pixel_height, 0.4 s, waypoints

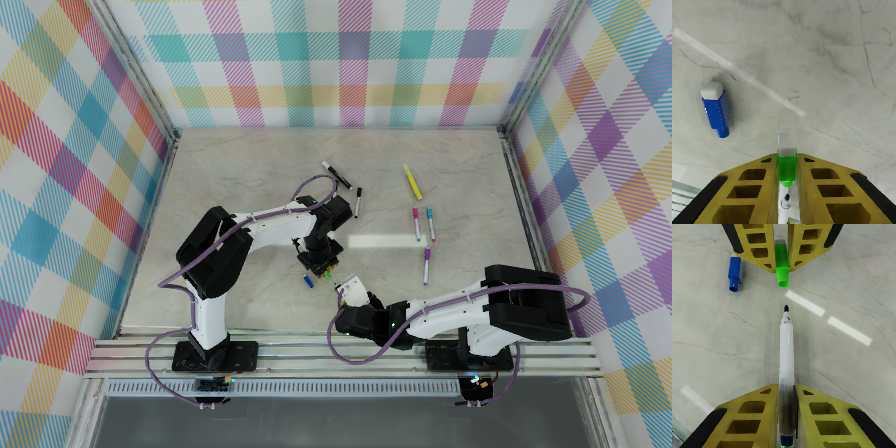R 21 911 294, -38 72 58, 83 -2 56, 8. L -42 911 381, 11 98 -16, 78 1 63, 10. Camera 952, -1 87 50, 100 1 0

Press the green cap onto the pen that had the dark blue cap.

R349303041500500500492 L327273041500501500490
